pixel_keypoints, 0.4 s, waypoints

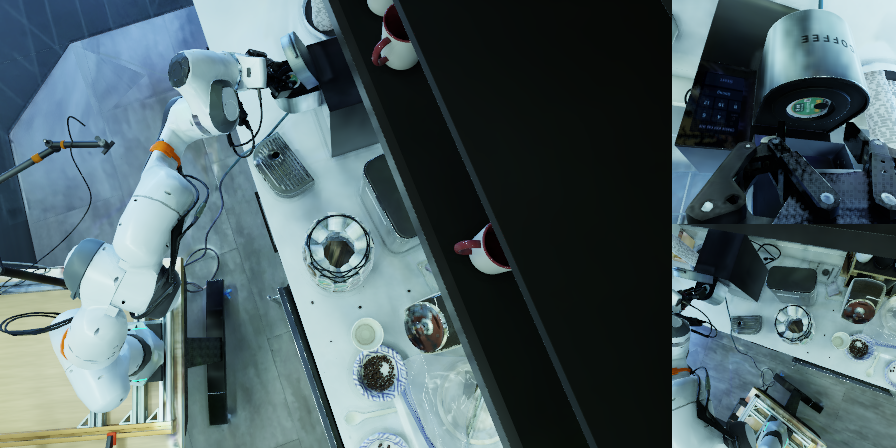R -130 -386 1270, 55 -22 81, -58 -80 18, 61. Camera 1479, 0 -22 -97

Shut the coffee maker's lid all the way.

R405273462448297465429257467
